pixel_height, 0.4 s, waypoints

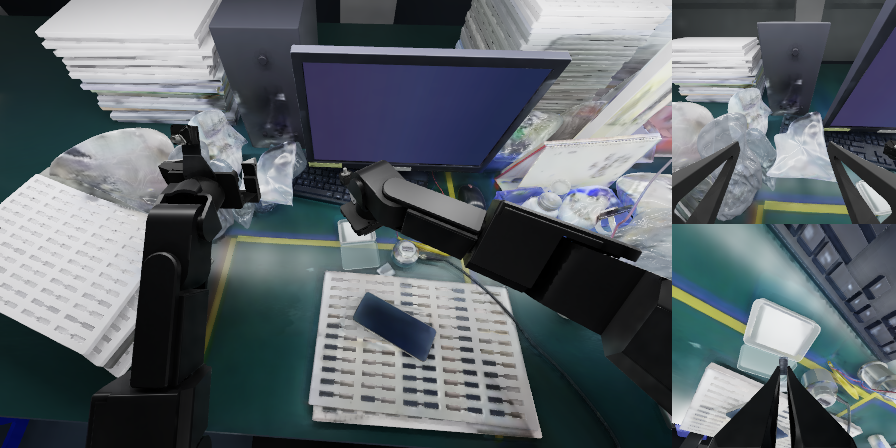R 65 542 293, 1 100 -2, 87 0 49, 8. L -201 368 336, 3 33 94, 100 0 -3, 99. Base. Camera 606, 0 87 50, 100 1 0

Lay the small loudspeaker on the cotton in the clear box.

R362227063500542498495 L226164239500499500500 B500500501
